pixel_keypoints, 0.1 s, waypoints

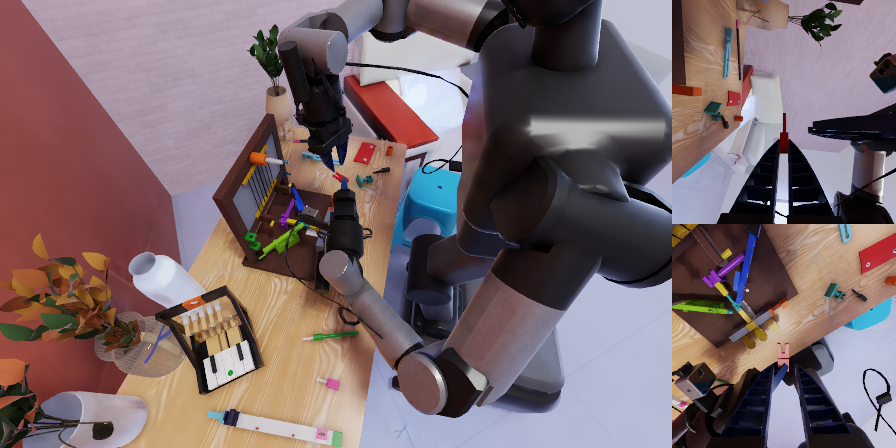R 4 -156 739, 16 55 82, 71 -64 29, 26. L 27 -114 765, 3 -83 55, -15 -55 -82, 9. Camera 796, -1 -56 -83

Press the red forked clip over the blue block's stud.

R493353490493419490508401494 L510491500509434505510441495
